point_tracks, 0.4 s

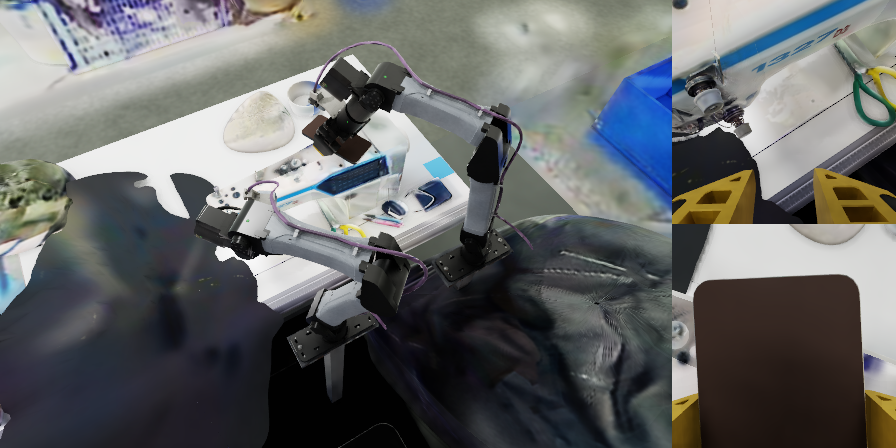R -8 -208 1101, -41 24 88, 60 -66 46, 79. L -154 24 1021, 3 -7 100, 100 3 -3, 28. Camera 1100, 0 -52 -85
0: (355.0, 114.0, 0.995)
1: (319.8, 148.8, 1.078)
2: (344.9, 125.0, 1.123)
10: (255.2, 240.8, 0.901)
11: (277.2, 235.2, 1.020)
12: (255.5, 234.6, 1.021)

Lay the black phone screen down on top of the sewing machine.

0: (357.8, 112.0, 0.992)
1: (326.3, 145.5, 1.083)
2: (347.3, 124.0, 1.118)
10: (252.2, 249.2, 0.911)
11: (279.9, 244.2, 1.026)
12: (259.1, 241.0, 1.033)
